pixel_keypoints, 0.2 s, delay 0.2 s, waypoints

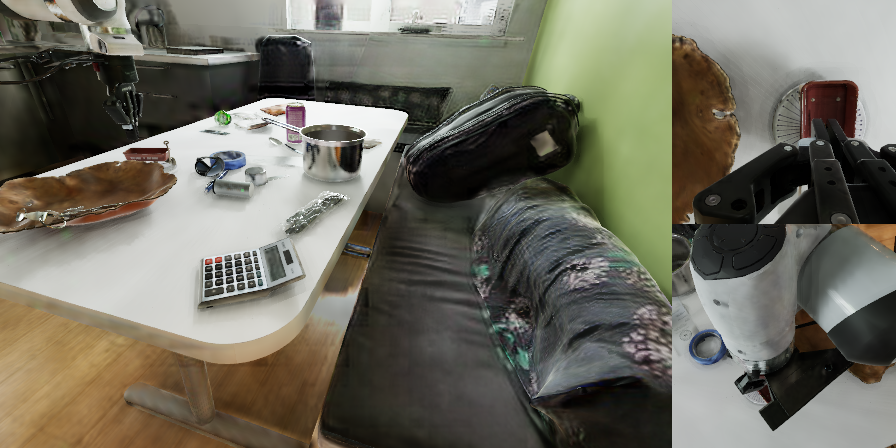R -481 -213 770, -7 87 49, -6 -50 87, 7. Camera 319, 4 -86 -50

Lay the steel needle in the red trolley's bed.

R294307536305386539309383530
